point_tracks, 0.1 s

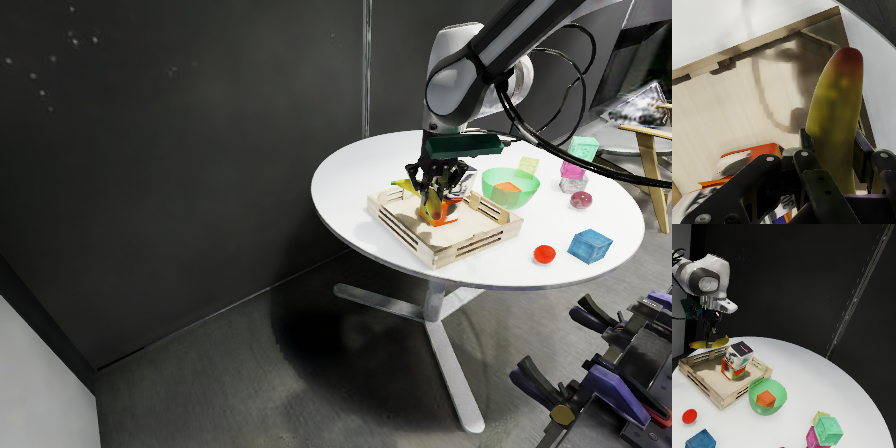R 223 -58 752, 4 82 58, -100 8 -4, 31. Camera 525, -4 -82 -57
0: (439.2, 150.2, 0.682)
1: (442.8, 198.2, 0.753)
2: (421.1, 200.0, 0.750)

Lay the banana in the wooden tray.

0: (437.9, 150.9, 0.687)
1: (434.9, 199.2, 0.756)
2: (426.5, 199.9, 0.756)
